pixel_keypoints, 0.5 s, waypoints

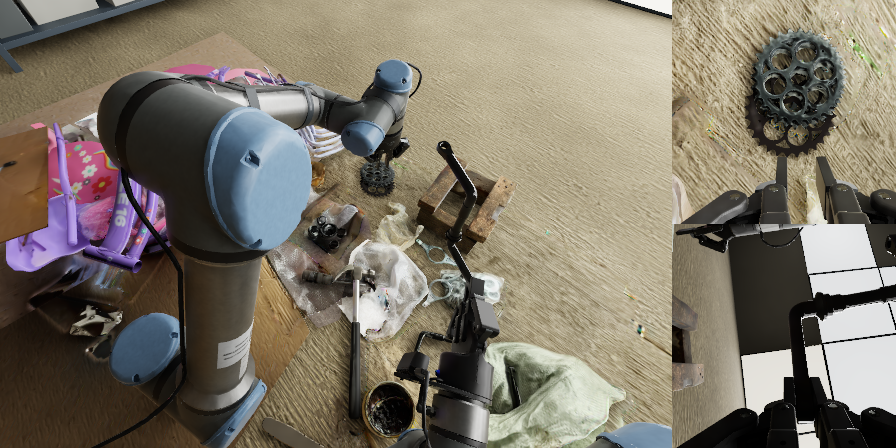R 230 104 516, 29 -86 42, 6 -43 -90, 13. L 134 -176 901, 6 38 92, 98 -18 1, 21. Camera 779, 1 -56 -83

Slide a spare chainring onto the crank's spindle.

R629706500635596489640591511 L552373634553414613540420601
